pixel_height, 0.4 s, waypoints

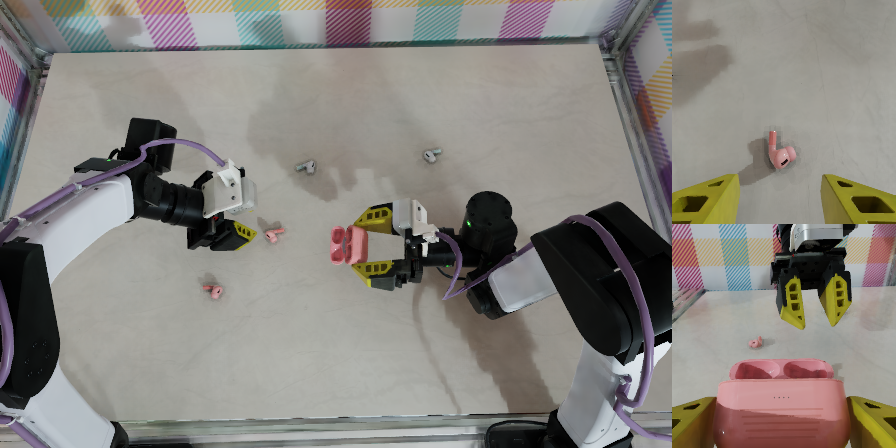R 31 708 295, -100 7 5, 5 1 100, 60. L -141 737 350, 73 68 11, 14 1 -99, 40. Camera 812, -1 91 42, 100 1 0

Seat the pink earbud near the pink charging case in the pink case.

R360246104500500500459 L251227049498501495501
